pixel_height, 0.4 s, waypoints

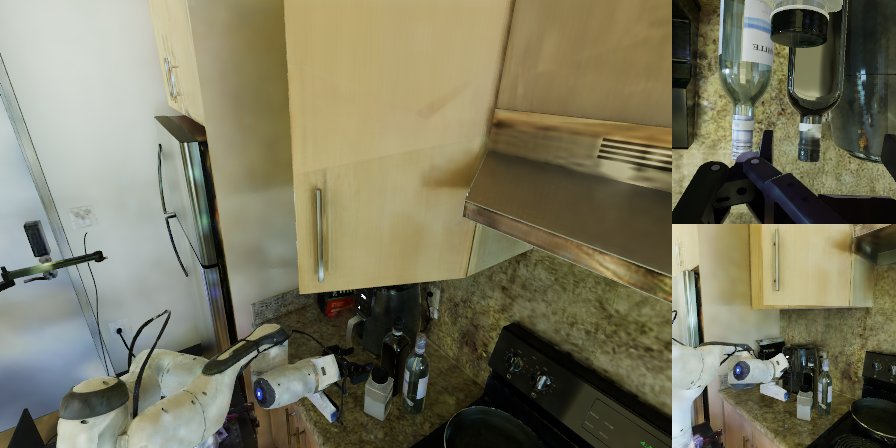R 78 800 778, 73 32 61, -65 2 76, 78. Camera 1056, 0 42 91, 100 0 0

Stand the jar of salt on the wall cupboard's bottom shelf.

R364384176508496495499
